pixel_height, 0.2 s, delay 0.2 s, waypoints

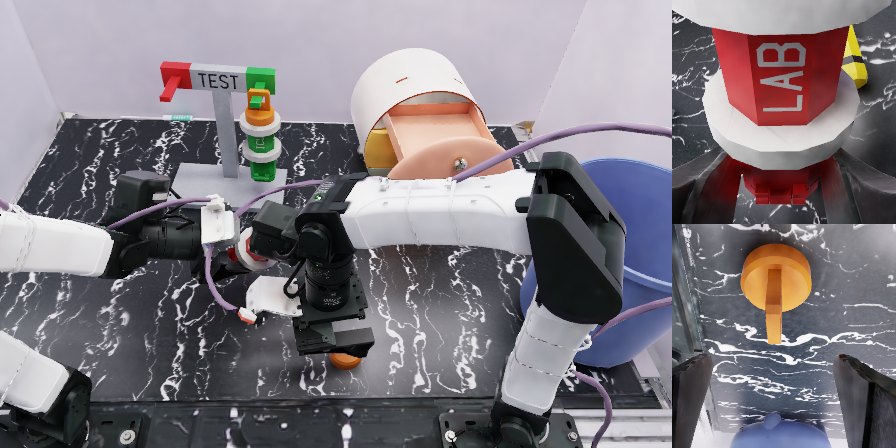R 57 624 387, 2 100 0, -19 0 98, 76. L -113 622 517, 90 35 26, 13 35 -93, 46. Camera 708, 4 72 69, 100 -6 0

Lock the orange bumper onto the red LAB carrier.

R348336058501500500458 L245254086500501501454
